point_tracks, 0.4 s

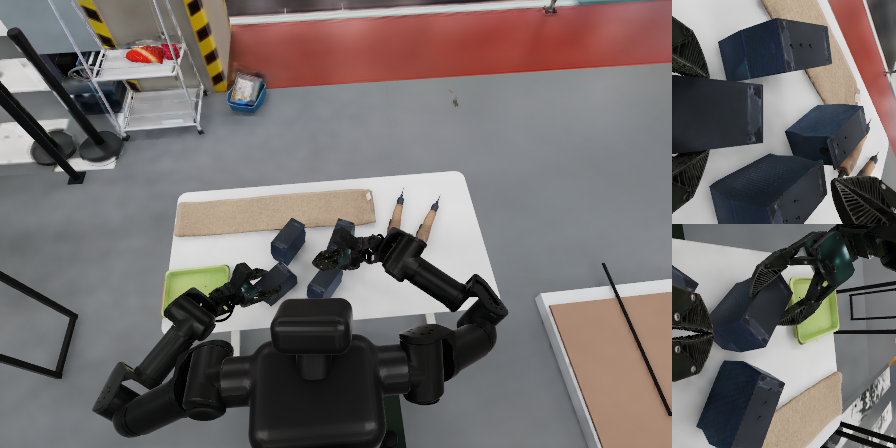R -67 129 1351, -78 23 58, 11 -86 49, 0. L -210 190 1406, 58 -17 80, 69 62 -37, 62. Camera 1408, -2 -50 -87
0: (344.7, 256.4, 1.281)
1: (315.2, 266.0, 1.346)
2: (316.0, 260.4, 1.355)
10: (248.3, 290.1, 1.311)
11: (282.4, 287.7, 1.391)
12: (267.1, 271.7, 1.422)

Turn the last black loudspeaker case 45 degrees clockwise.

0: (344.7, 256.4, 1.281)
1: (315.2, 265.9, 1.346)
2: (316.0, 260.4, 1.355)
10: (248.1, 289.6, 1.310)
11: (278.2, 283.1, 1.399)
12: (270.4, 275.0, 1.414)
